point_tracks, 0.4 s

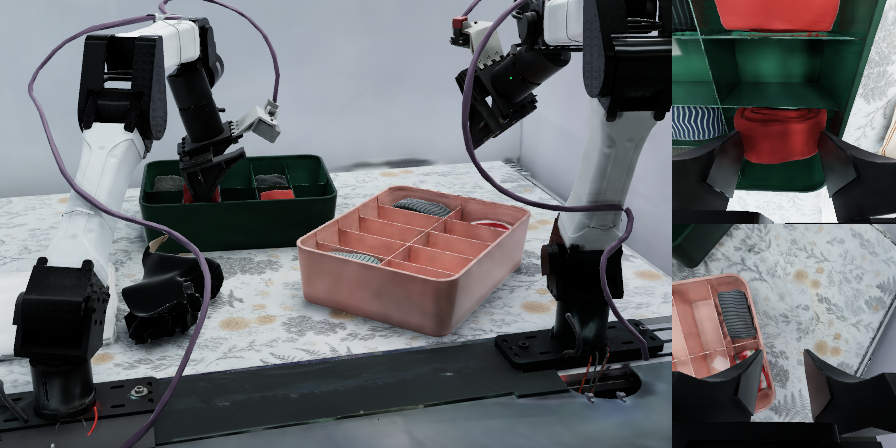R 224 -139 1328, -46 35 82, 71 -41 57, 44. L -208 -49 1382, 27 87 42, 15 39 -91, 74. Camera 539, 0 -93 -36
0: (534.4, 95.5, 1.230)
1: (470.4, 140.0, 1.310)
2: (496.4, 125.1, 1.346)
10: (178.2, 123.7, 1.332)
11: (204.9, 204.3, 1.339)
12: (204.2, 182.8, 1.425)

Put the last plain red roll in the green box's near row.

0: (534.3, 95.5, 1.229)
1: (470.2, 140.1, 1.309)
2: (496.3, 125.1, 1.346)
10: (177.9, 132.1, 1.342)
11: (203.5, 211.8, 1.346)
12: (203.0, 192.7, 1.430)
